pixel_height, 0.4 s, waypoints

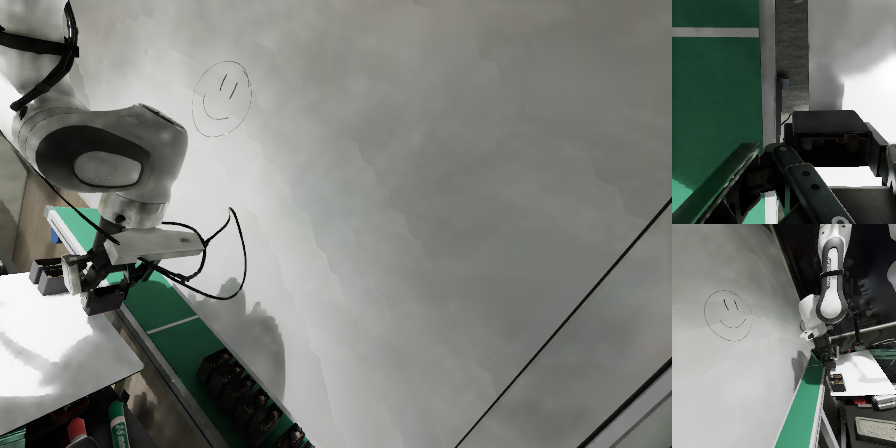R -258 417 438, 0 100 0, -49 0 -87, 50. Camera 511, 12 23 97, 89 -45 0

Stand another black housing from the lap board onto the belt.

R178326096497495502460
